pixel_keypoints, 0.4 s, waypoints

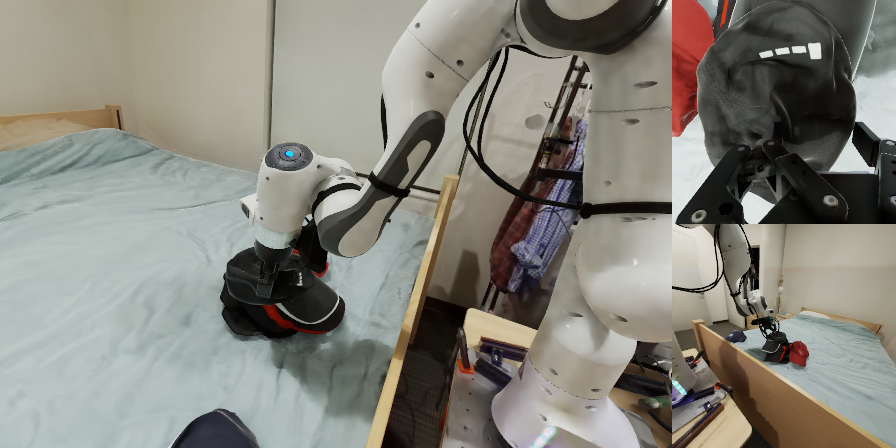R -149 126 752, -23 67 71, -9 71 -70, 66. Camera 589, 10 -90 -43

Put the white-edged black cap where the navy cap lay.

R439535499435573481431599517
